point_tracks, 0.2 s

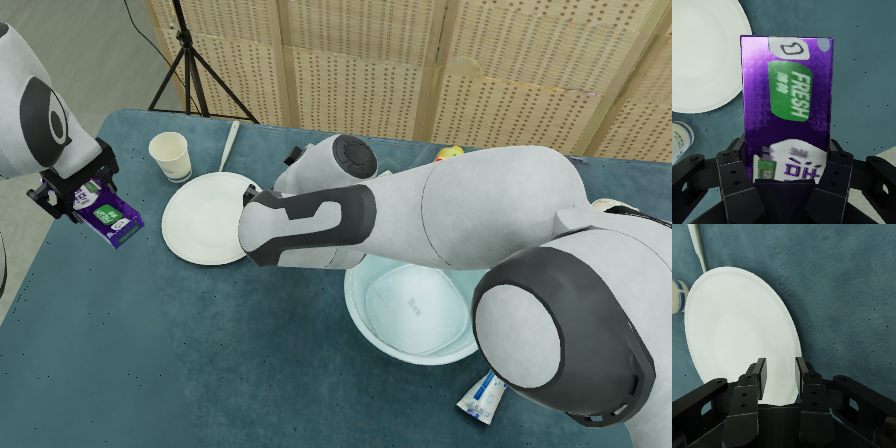R -138 -1 949, -50 27 82, 78 56 29, 27. L -404 -36 854, 0 54 84, -61 67 -42, 58. Camera 847, 0 -54 -84
0: (288.9, 203.6, 0.850)
1: (250.9, 216.3, 0.942)
2: (271.7, 230.5, 0.956)
10: (59.8, 155.1, 0.753)
11: (73.1, 217.8, 0.838)
12: (111.5, 187.3, 0.871)

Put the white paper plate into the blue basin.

0: (291.6, 205.3, 0.848)
1: (253.1, 218.0, 0.940)
2: (274.1, 232.3, 0.954)
10: (59.9, 155.0, 0.753)
11: (83.3, 209.7, 0.846)
12: (102.0, 194.9, 0.862)
